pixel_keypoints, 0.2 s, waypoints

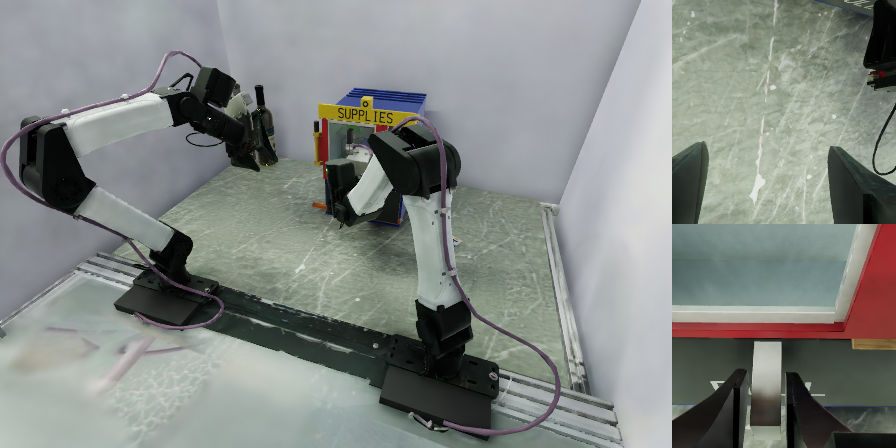R 68 -84 1016, 32 -39 87, 95 18 -27, 14. L -178 -159 902, 53 18 83, 83 -31 -46, 56. Camera 627, 0 -82 -58

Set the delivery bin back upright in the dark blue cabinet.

R512478500516453501532457498 L391378500441395498417415502
